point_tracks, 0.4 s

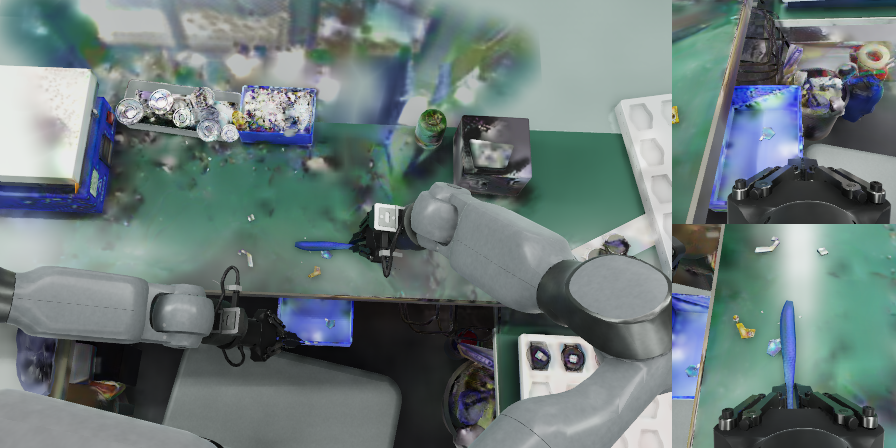R 31 41 1219, -42 18 89, 2 -98 21, 11. L -66 224 1226, 64 26 72, -4 95 -31, 2. Camera 1184, 0 -30 -95
0: (383.4, 234.9, 1.112)
1: (352.1, 253.7, 1.215)
2: (352.4, 237.4, 1.222)
10: (254.8, 333.9, 1.139)
11: (300.7, 348.6, 1.222)
12: (301.4, 336.6, 1.229)

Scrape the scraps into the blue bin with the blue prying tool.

0: (382.3, 262.0, 1.098)
1: (351.3, 276.2, 1.203)
2: (351.5, 265.5, 1.207)
10: (254.9, 333.8, 1.139)
11: (300.8, 347.9, 1.222)
12: (301.4, 337.3, 1.229)
